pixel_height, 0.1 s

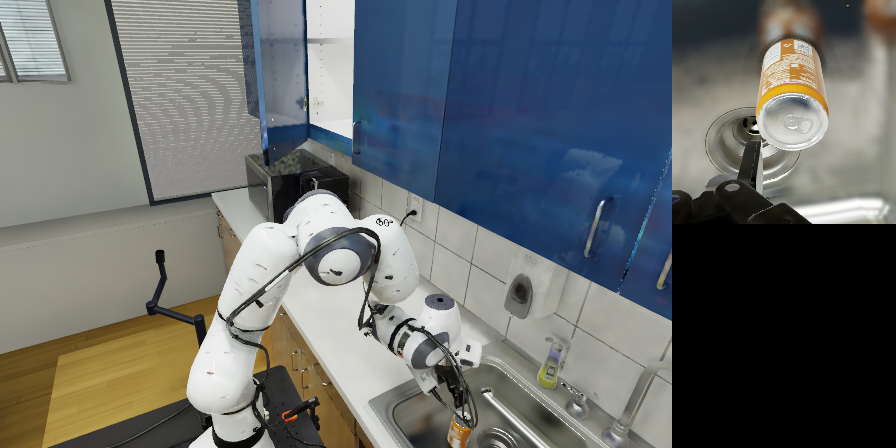R 316 870 751, 21 97 8, -31 -1 95, 79. Camera 941, 0 42 91, 100 0 0

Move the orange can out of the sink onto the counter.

R457398071499500498505
